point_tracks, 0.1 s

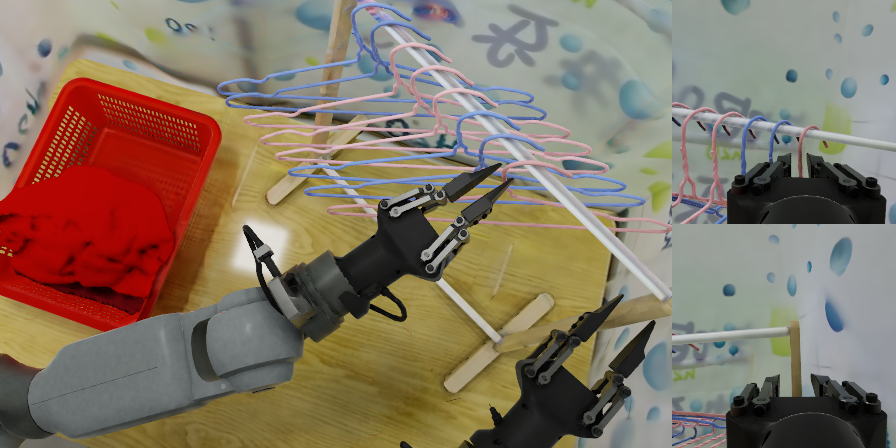R 279 88 575, 67 -74 2, 74 66 -13, 37. L 156 -44 583, 81 -58 -7, 52 78 -35, 19. Camera 967, 0 -26 -97
0: (545.9, 411.4, 0.572)
1: (606.1, 296.3, 0.579)
2: (654.5, 337.9, 0.571)
10: (395.6, 250.2, 0.592)
11: (510.6, 193.7, 0.576)
12: (485.4, 163.1, 0.590)

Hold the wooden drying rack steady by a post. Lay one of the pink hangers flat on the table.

0: (550.3, 405.5, 0.572)
1: (612.2, 291.4, 0.577)
2: (659.4, 332.2, 0.570)
10: (402.2, 247.2, 0.592)
11: (517.0, 190.3, 0.576)
12: (492.3, 160.6, 0.590)
